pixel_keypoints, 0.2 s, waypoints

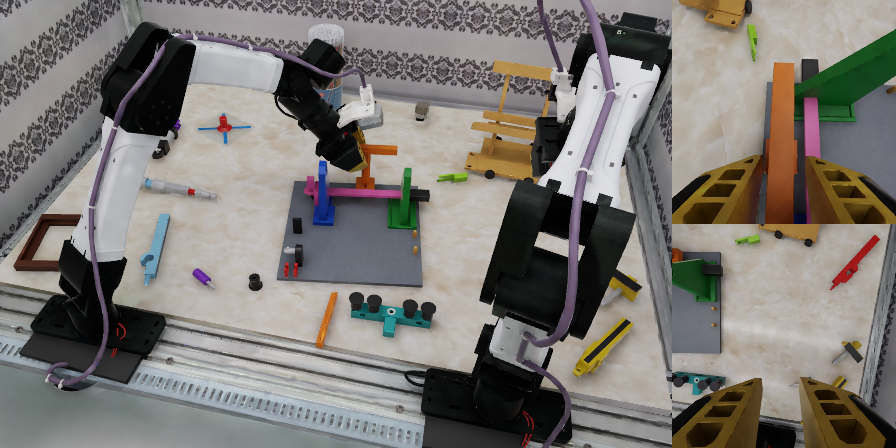R 305 -71 791, 4 36 93, 100 3 -5, 25. L 48 -121 1070, 67 57 48, -6 68 -73, 29. Camera 755, -1 -71 -70

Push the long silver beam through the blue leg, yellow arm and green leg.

R753356500702422500739424500 L468313471515390468517363472
